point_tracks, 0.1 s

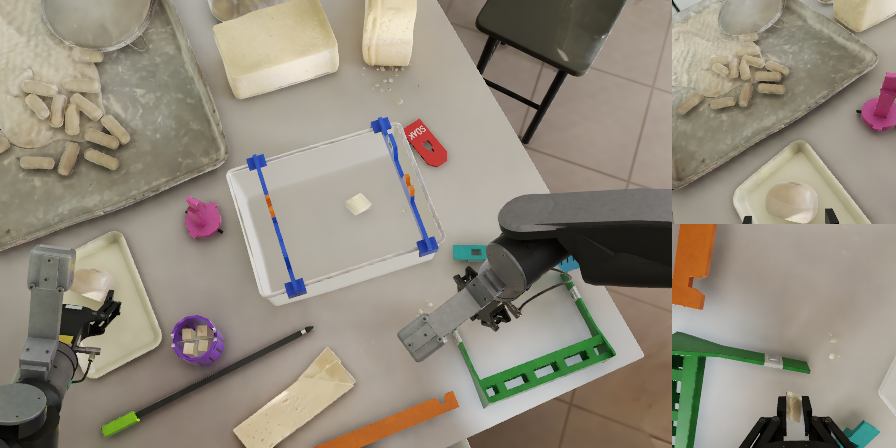R 191 119 936, -3 35 94, -54 -79 28, 13. L -348 99 905, -12 -41 90, 97 13 19, 70. Camera 968, 0 -33 -94
0: (493.6, 286.1, 0.823)
1: (479.2, 318.3, 0.931)
2: (465.1, 299.0, 0.940)
10: (56.2, 348.2, 0.797)
11: (113.9, 300.6, 0.913)
12: (44.4, 293.0, 0.897)

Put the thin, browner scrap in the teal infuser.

0: (517.0, 270.1, 0.828)
1: (496.9, 302.5, 0.937)
2: (487.5, 284.1, 0.945)
10: (56.3, 348.1, 0.797)
11: (114.1, 300.5, 0.914)
12: (44.4, 292.9, 0.897)
